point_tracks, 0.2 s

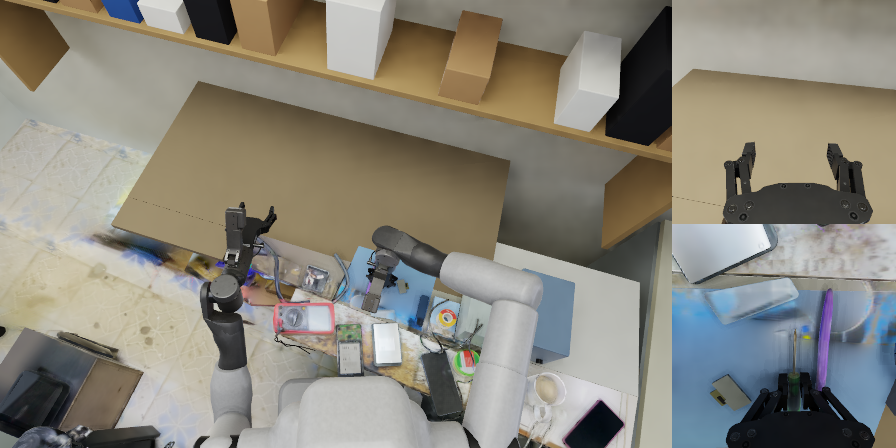R 132 183 1276, -2 48 88, -95 -28 13, 13. L -207 -41 1108, 13 -76 63, 99 13 -6, 72. Camera 1245, 0 -43 -90
0: (384.4, 269.1, 1.171)
1: (384.8, 286.2, 1.274)
2: (374.3, 282.9, 1.278)
10: (244.6, 244.8, 1.032)
11: (274.3, 210.7, 1.105)
12: (239.8, 206.3, 1.111)

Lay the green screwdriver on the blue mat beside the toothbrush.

0: (384.4, 269.2, 1.171)
1: (386.4, 286.7, 1.273)
2: (372.9, 282.5, 1.279)
